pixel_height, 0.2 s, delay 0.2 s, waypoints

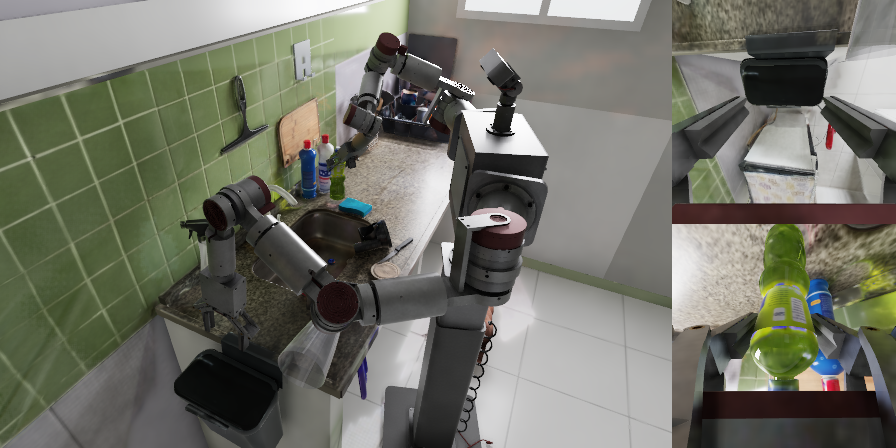R 4 739 1476, -34 71 62, -88 0 -48, 58. L -242 737 628, -12 99 6, 88 14 -46, 81. Camera 1040, 0 56 83, 100 0 0

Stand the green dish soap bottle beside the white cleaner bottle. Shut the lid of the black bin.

R337169288499500501459 L227339302500500499502
